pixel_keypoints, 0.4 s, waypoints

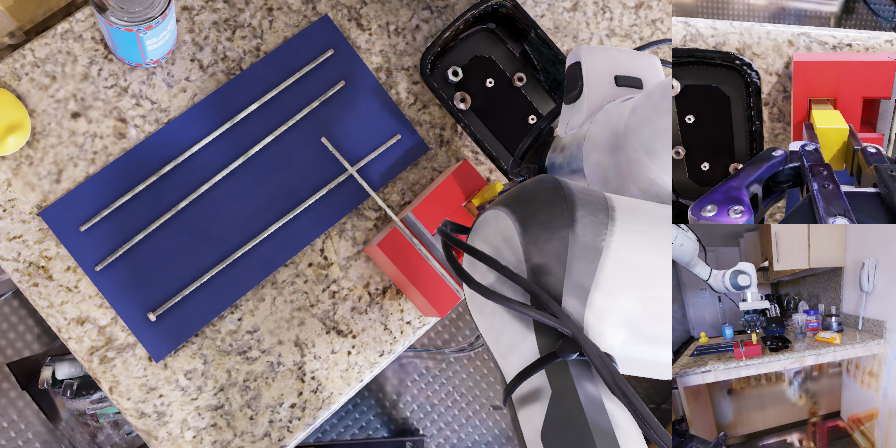R 159 -20 653, -19 10 98, -72 66 -21, 23. Camera 708, 19 -11 -98

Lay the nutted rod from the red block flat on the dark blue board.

R723444506683440509637508501
